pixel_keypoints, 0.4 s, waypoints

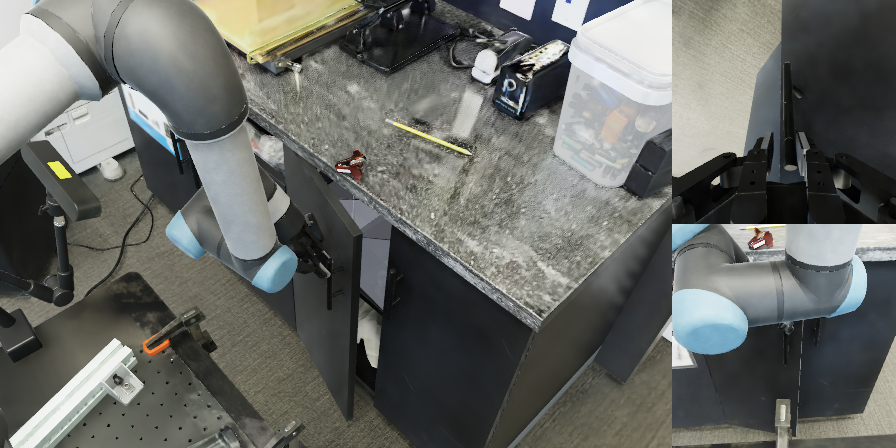R -25 77 1204, 55 64 53, 20 -72 66, 22. Camera 1179, 0 -68 -74

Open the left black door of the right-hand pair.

R438497498471573496478552492
